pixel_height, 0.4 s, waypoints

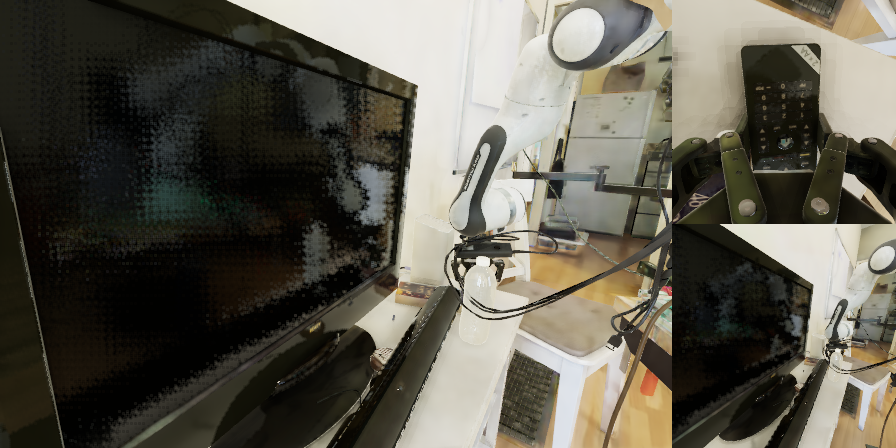R 420 419 888, 16 99 4, 94 -15 -30, 55. Camera 434, 0 25 97, 100 -2 0

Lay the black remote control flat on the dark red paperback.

R483283045500500500460
